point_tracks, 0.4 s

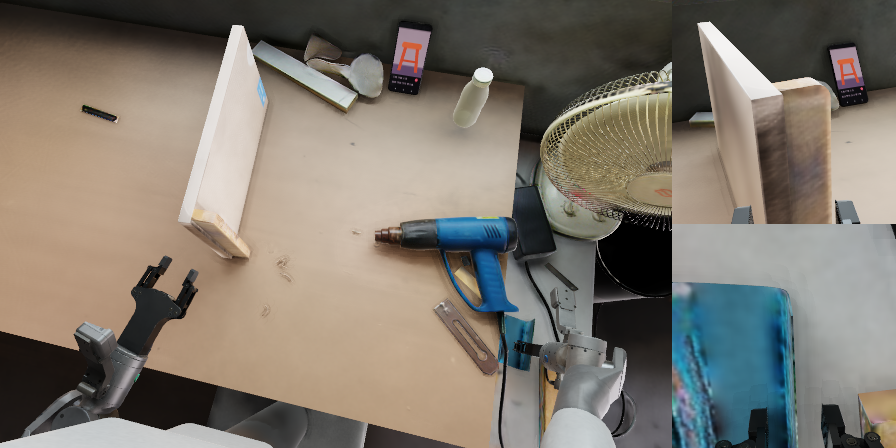R 442 291 970, 6 22 97, 97 23 -11, 29. L -258 75 686, 43 -86 26, 90 40 -16, 44. Camera 1057, -4 -31 -95
0: (550.1, 353.6, 0.854)
1: (516.4, 346.9, 0.973)
2: (538.2, 352.5, 0.968)
10: (137.4, 338.6, 0.654)
11: (194.8, 278.2, 0.680)
12: (161.9, 261.8, 0.691)

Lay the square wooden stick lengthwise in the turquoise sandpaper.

0: (566.1, 380.5, 0.789)
1: (528.6, 367.6, 0.910)
2: (552.0, 373.3, 0.904)
10: (137.4, 338.5, 0.654)
11: (195.0, 278.2, 0.680)
12: (161.8, 261.7, 0.691)
